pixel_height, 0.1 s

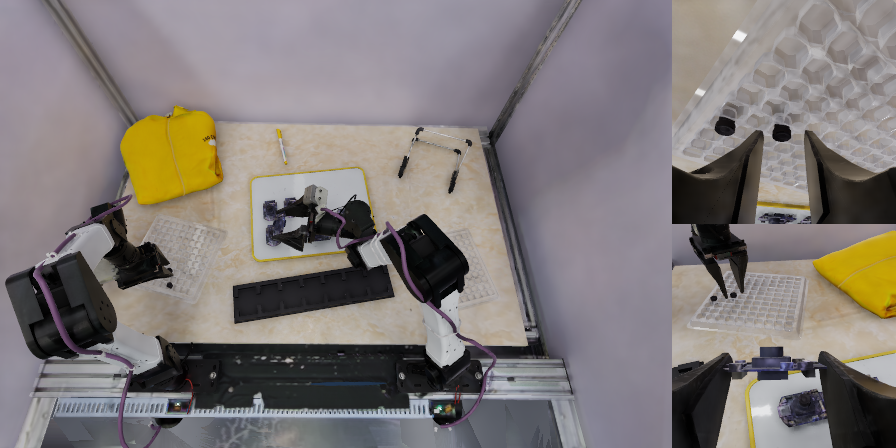R -122 784 407, -99 -11 9, 9 1 100, 64. L -425 903 334, 1 100 1, -43 0 90, 30. Camera 931, 2 89 46, 100 -2 0

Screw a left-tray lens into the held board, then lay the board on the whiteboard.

R279224147500500500459 L165270026500500499499
